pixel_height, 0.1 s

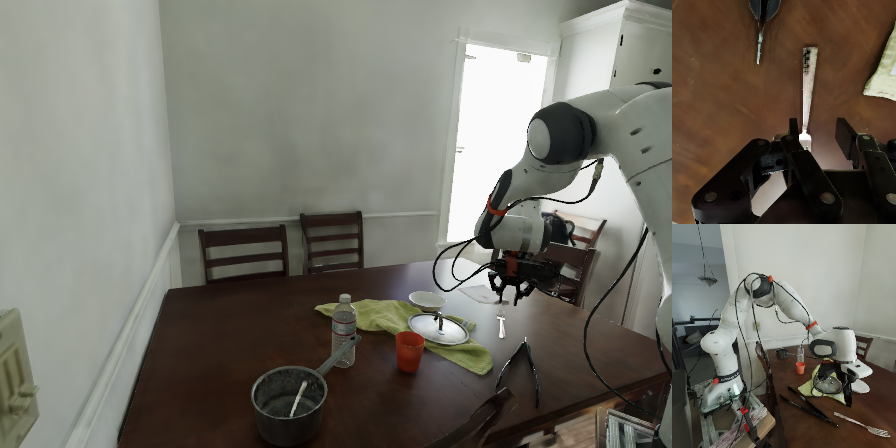R 567 445 982, 7 99 16, -91 0 41, 36. Camera 556, 1 21 98, 100 -3 0

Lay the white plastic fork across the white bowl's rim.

R507300111500499500501
